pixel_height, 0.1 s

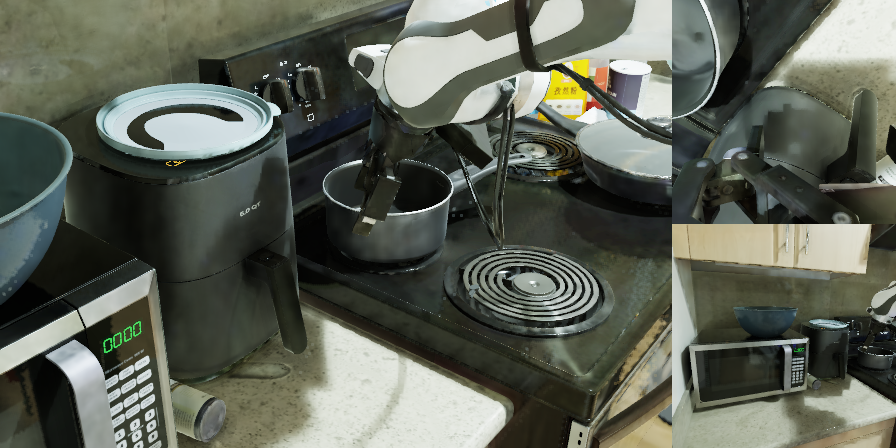R 31 492 925, -33 93 16, -4 16 -99, 87. Camera 648, 0 48 88, 100 0 0

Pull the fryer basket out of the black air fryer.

R355220165495528504501
